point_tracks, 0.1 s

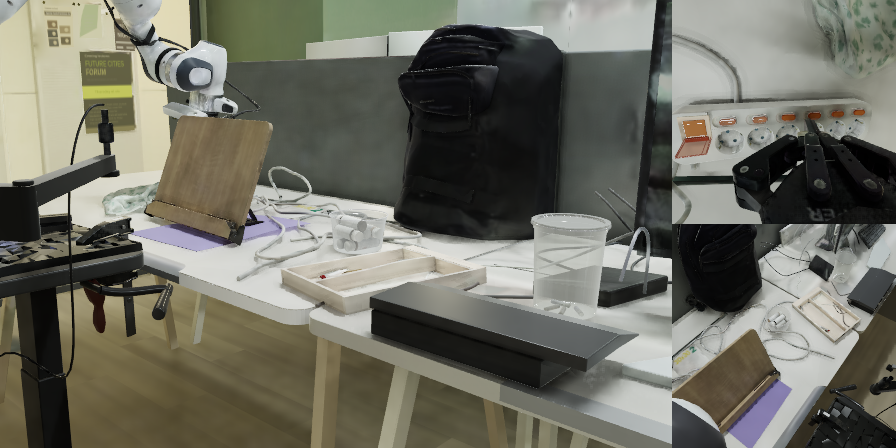R -390 -159 1929, -19 93 32, -81 -33 48, 0. Camera 337, 0 -98 -21
0: (202.8, 126.3, 1.890)
1: (200.1, 168.7, 1.924)
2: (195.1, 166.6, 1.934)

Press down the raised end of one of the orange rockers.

0: (203.2, 128.2, 1.892)
1: (200.6, 170.6, 1.926)
2: (195.5, 168.5, 1.935)
